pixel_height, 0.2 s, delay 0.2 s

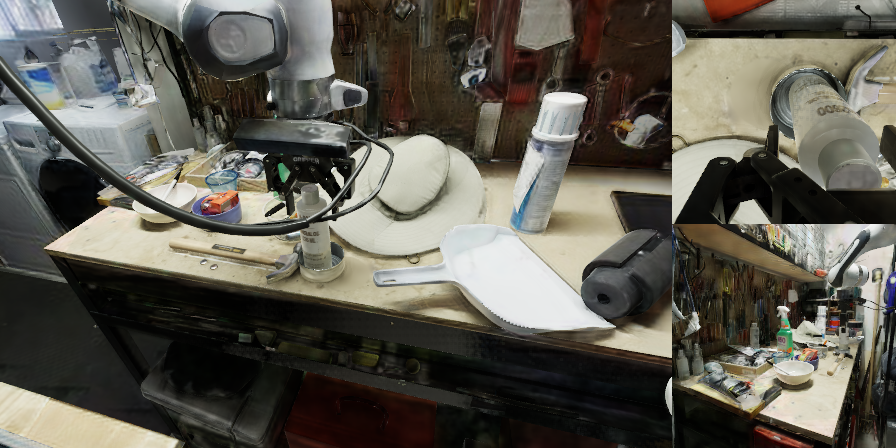R -57 306 483, -3 100 -2, -96 -2 28, 75. Camera 431, -3 56 83, 100 6 0

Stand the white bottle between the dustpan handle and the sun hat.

R313216122502500498439
